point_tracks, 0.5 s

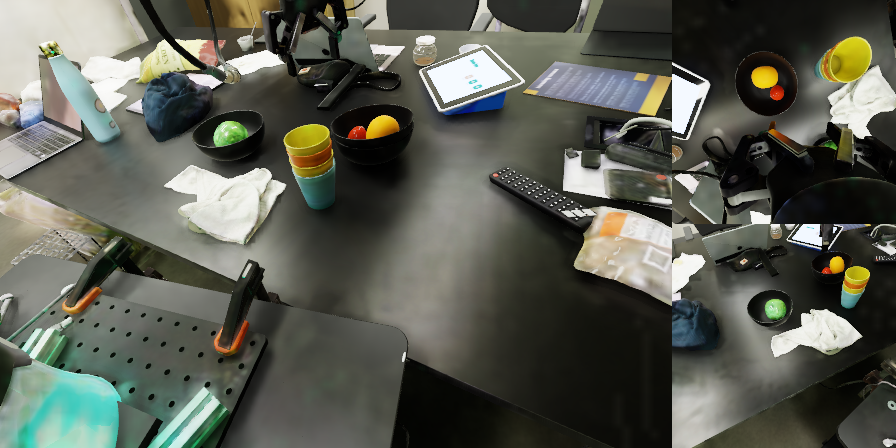R -39 -291 614, 15 69 71, -83 48 -30, 85. Camera 425, -13 -69 -71
0: (300.6, -10.1, 0.530)
1: (338.4, 57.6, 0.630)
2: (290.5, 76.8, 0.599)

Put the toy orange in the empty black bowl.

0: (380.6, 8.6, 0.527)
1: (400.4, 72.9, 0.635)
2: (364.2, 95.1, 0.589)
